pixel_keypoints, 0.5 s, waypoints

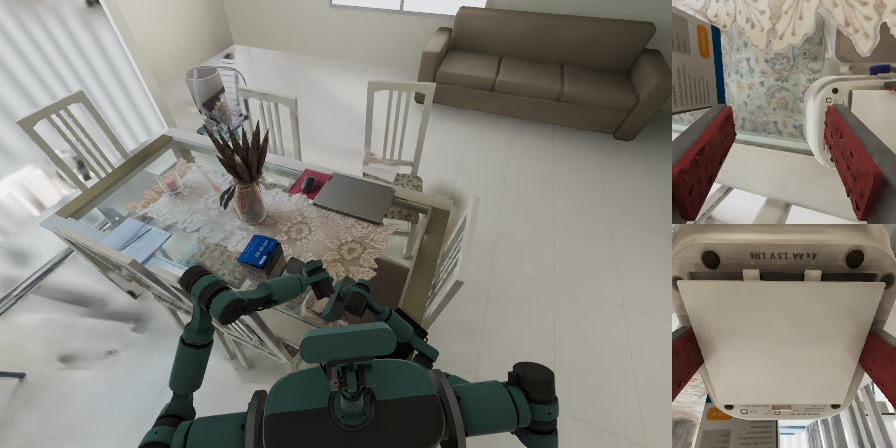R -38 307 1142, -44 42 79, -38 71 -59, 71. L -105 198 1084, -16 30 94, 88 47 0, 40. Camera 1130, -3 -65 -76

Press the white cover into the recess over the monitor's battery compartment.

R504610501496604505484640497 L474576501477589501465579501
